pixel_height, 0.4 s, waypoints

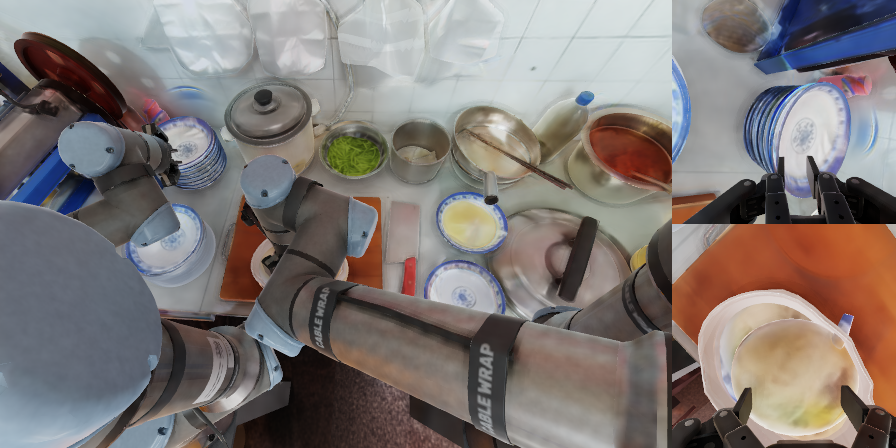R -108 648 243, 0 100 0, 69 0 73, 88. L -410 562 474, -17 78 60, -21 -62 75, 26. Camera 744, -3 89 45, 100 4 0

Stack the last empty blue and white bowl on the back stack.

R337200188500528500500 L168154206500500500501
